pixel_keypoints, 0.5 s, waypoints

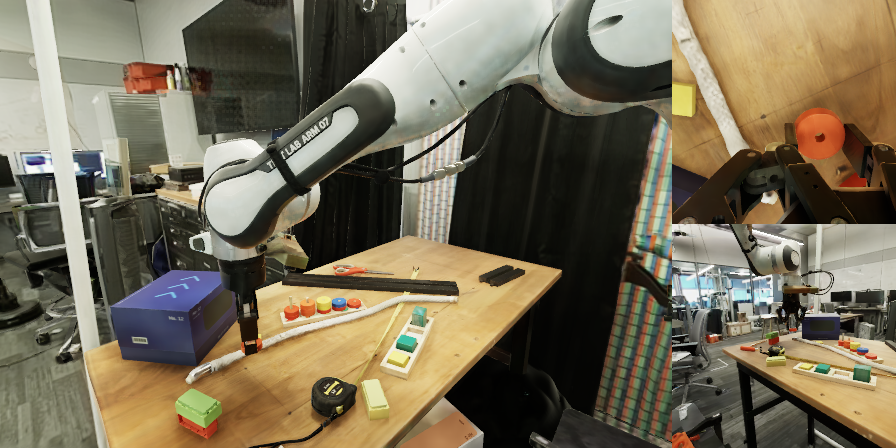R -152 209 587, 4 96 27, 30 25 -92, 36. Camera 432, -3 -97 -25

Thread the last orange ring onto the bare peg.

R462529695465606653467612713
